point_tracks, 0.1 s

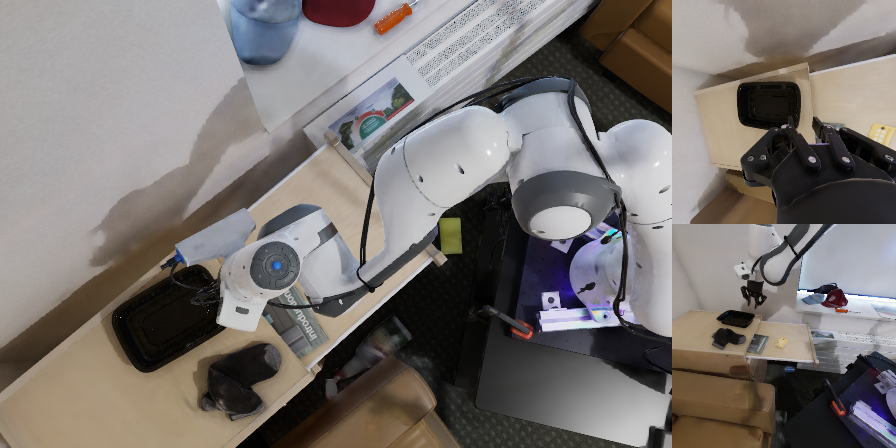R -211 113 1261, -37 16 92, 80 -45 40, 35. Camera 1409, 0 -16 -99
0: (238.7, 279.1, 1.151)
1: (210.9, 291.5, 1.250)
2: (236.5, 277.3, 1.272)

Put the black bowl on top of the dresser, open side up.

0: (238.7, 279.4, 1.150)
1: (210.9, 291.7, 1.249)
2: (236.7, 277.3, 1.271)
